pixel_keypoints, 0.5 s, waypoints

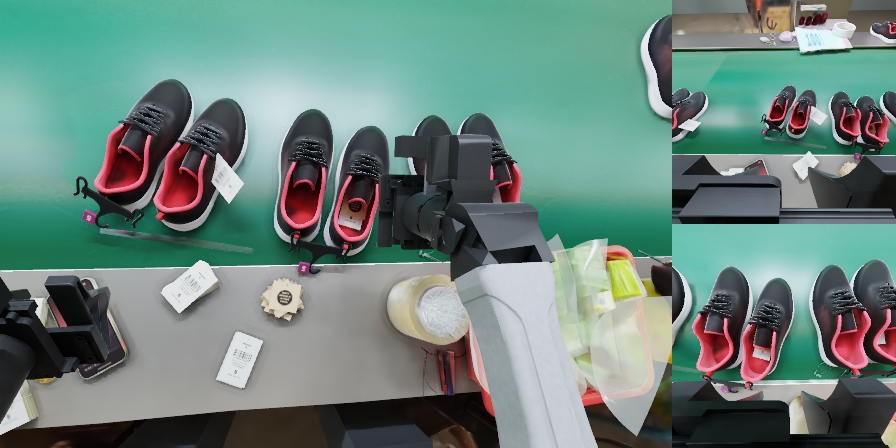R 101 16 570, -16 -15 98, 99 -1 16, 57. L -284 79 373, -14 -62 77, 98 0 18, 74. Camera 661, 16 -19 -97

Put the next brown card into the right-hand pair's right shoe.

R536559448491543461542548462 L162791500282610502177615500
